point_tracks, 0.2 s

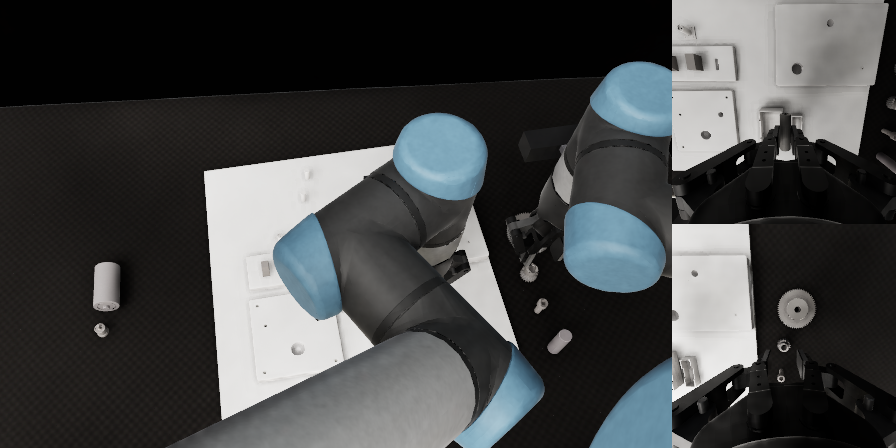R 266 34 773, 0 50 87, 99 -14 8, 33. L 86 87 740, 0 50 86, 99 -14 8, 14. Camera 760, 0 -50 -87
0: (576.3, 200.9, 0.669)
1: (523.8, 253.8, 0.771)
2: (563.8, 247.8, 0.775)
10: (418.1, 249.1, 0.637)
11: (420.0, 292.7, 0.742)
12: (393.1, 297.0, 0.739)

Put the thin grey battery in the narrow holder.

0: (576.4, 200.9, 0.669)
1: (523.9, 253.8, 0.771)
2: (563.7, 247.9, 0.775)
10: (440.1, 260.8, 0.632)
11: (433.6, 303.8, 0.736)
12: (417.6, 306.4, 0.735)
